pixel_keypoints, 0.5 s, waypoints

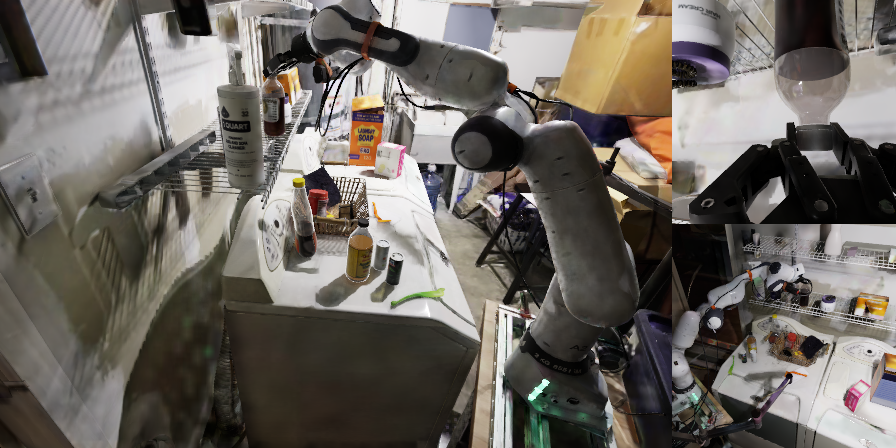R -190 -441 945, -81 23 53, -40 46 -80, 32. Camera 630, 6 -85 -53

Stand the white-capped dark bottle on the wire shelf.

R463247503434276489430276516
